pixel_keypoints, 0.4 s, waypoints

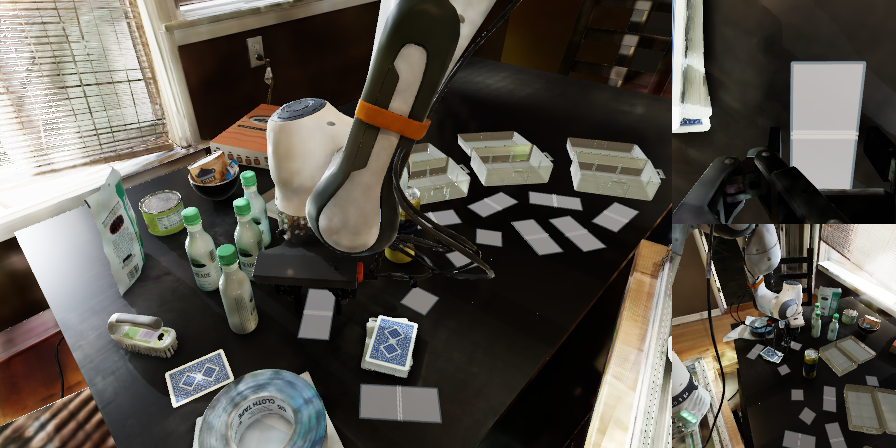R -28 139 698, 5 80 60, -99 -3 12, 64. Camera 546, -3 -80 -60

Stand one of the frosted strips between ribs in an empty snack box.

R477548507508631507457626507
